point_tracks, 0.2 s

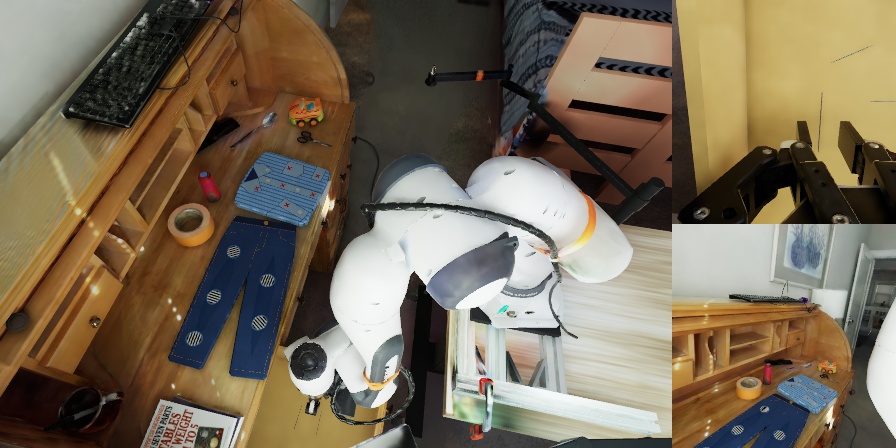R -43 427 1011, 2 51 86, -22 84 -50, 29. Camera 1109, 0 -53 -85
0: (316.3, 381.6, 0.908)
1: (321.5, 379.6, 1.023)
2: (317.0, 399.4, 0.999)

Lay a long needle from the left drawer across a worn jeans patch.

0: (314.2, 385.0, 0.930)
1: (318.8, 383.8, 1.044)
2: (314.2, 403.3, 1.019)
